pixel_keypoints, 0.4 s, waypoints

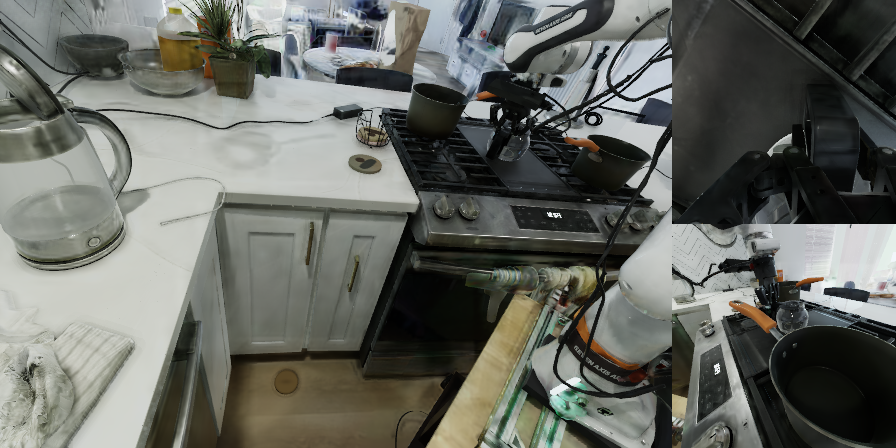R 516 -265 1009, -6 73 68, -65 -54 53, 33. Camera 465, 14 -76 -63

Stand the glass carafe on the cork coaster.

R682318498667377507661372490
